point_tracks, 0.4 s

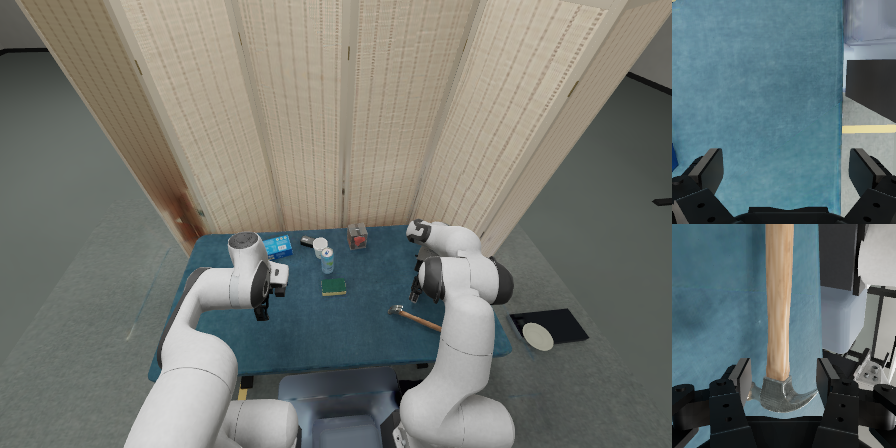R 324 308 1133, -38 92 -8, -10 -13 -99, 46. L -223 264 885, 0 69 72, 2 72 -69, 85. Camera 1128, 1 -68 -73
0: (423.4, 270.8, 1.143)
1: (412.0, 296.6, 1.165)
2: (414.9, 298.8, 1.100)
10: (260.5, 285.4, 0.799)
11: (265.2, 320.3, 0.849)
12: (270.1, 290.5, 0.922)

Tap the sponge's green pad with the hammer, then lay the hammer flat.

0: (420.4, 280.4, 1.142)
1: (408.6, 306.0, 1.165)
2: (411.2, 308.6, 1.100)
